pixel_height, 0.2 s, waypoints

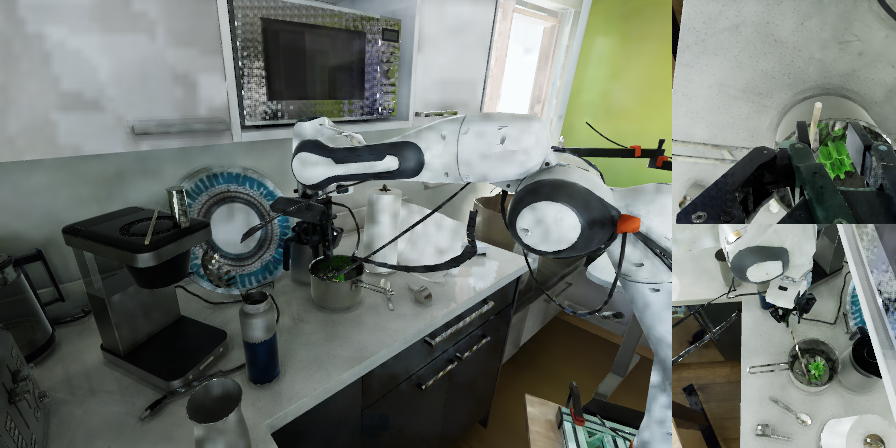R -40 385 764, 5 100 4, -81 2 59, 33. Camera 586, 0 36 93, 100 1 0

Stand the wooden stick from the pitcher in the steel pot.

R322242240499500499501
